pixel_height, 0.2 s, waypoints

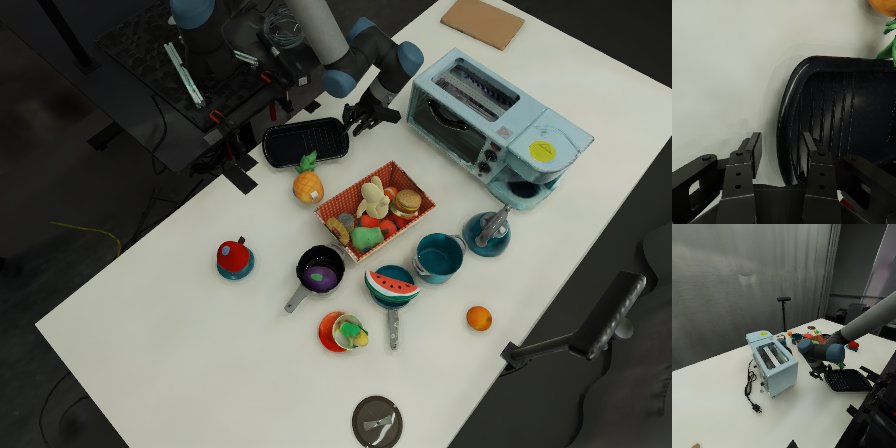R 49 1016 832, -49 87 -10, -85 -50 -19, 33. Camera 1066, 0 89 45, 100 0 0

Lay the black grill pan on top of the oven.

R348133035500500500499
